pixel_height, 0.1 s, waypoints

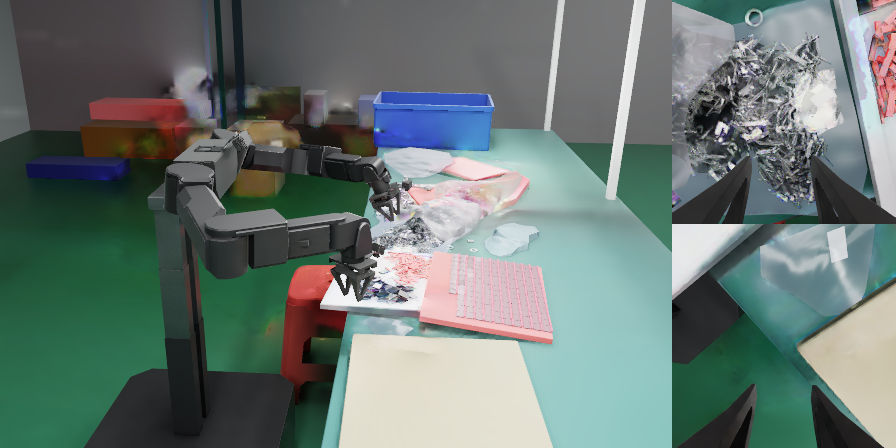R 40 698 1424, 0 100 0, 71 0 -70, 42. L 188 705 2017, 42 91 -3, -45 17 -88, 45. Base. Camera 811, 0 34 94, 100 0 0

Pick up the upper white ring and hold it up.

R353293114501499499499 L394215106500500499499 B510499500
